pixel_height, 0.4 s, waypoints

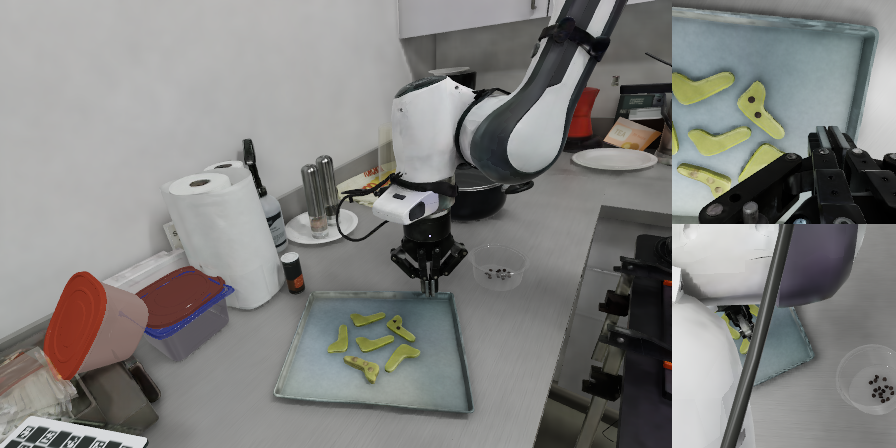R 114 396 485, 2 100 -2, 99 -2 -10, 6. Camera 488, -6 45 89, 99 13 0

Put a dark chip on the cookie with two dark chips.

R407314060501511502494
